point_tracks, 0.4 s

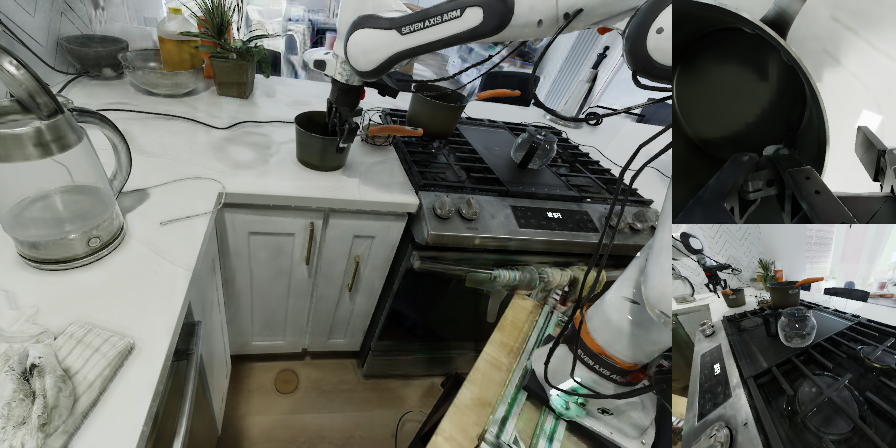R 1 -205 832, -16 69 71, 37 70 -60, 44. Camera 465, 14 -76 -63
0: (344.9, 99.2, 0.747)
1: (331.9, 137.4, 0.851)
2: (341.3, 151.3, 0.813)

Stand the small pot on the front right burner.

0: (347.0, 100.0, 0.751)
1: (335.8, 141.9, 0.843)
2: (338.8, 146.4, 0.831)
